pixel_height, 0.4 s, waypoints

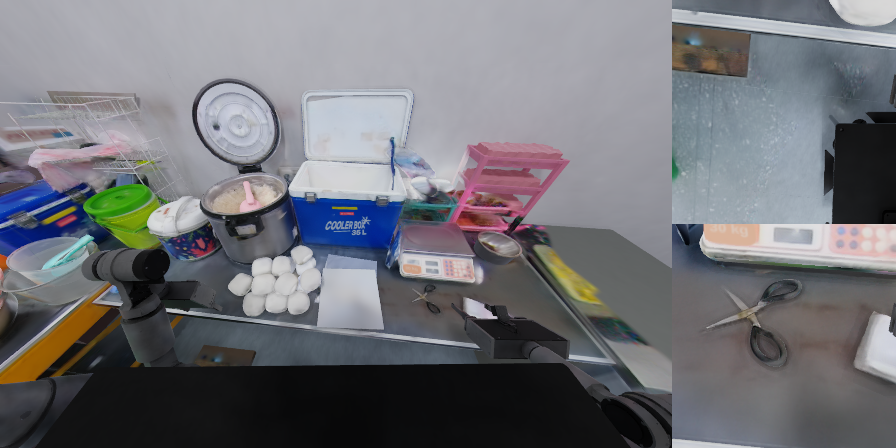R 405 553 271, 2 59 81, 100 0 -2, 92. L -407 564 274, -2 97 23, 100 1 1, 92. Base. Camera 746, 0 64 77, 100 0 0

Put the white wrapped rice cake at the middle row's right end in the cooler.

R472307194500500500500 L203308182 B516488504
